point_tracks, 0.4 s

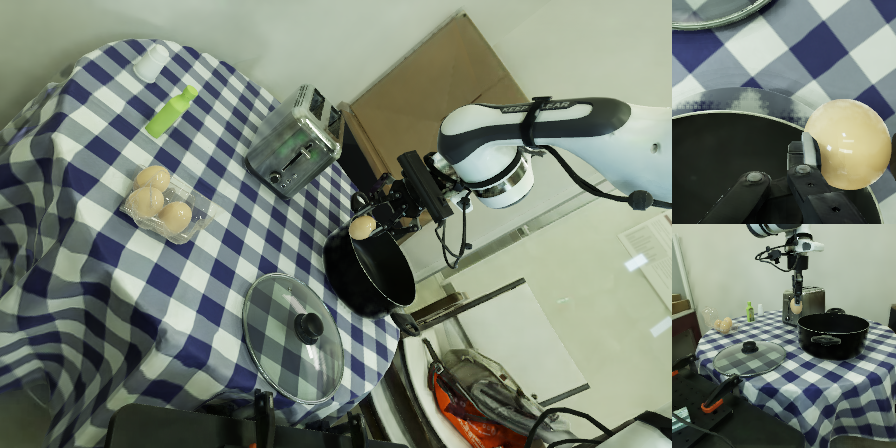R 66 -3 870, -76 49 42, -48 -87 15, 42. Camera 508, 73 -51 -45
0: (416.8, 192.3, 0.820)
1: (375.3, 235.9, 0.866)
2: (360.5, 209.7, 0.875)

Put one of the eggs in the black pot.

0: (454.5, 210.9, 0.883)
1: (414.0, 248.8, 0.933)
2: (402.2, 229.7, 0.940)
